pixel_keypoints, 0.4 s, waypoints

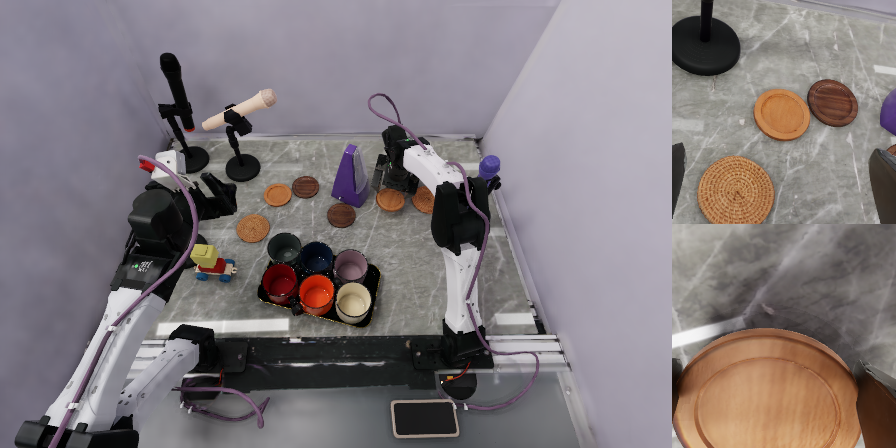R 181 -107 1017, 9 17 98, 96 24 -13, 84. L -271 -78 695, 7 -75 66, 97 -10 -22, 89. Camera 858, 2 -51 -86

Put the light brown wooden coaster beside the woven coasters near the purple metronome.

R557435525541444522568453524 L357509500399442500356451500
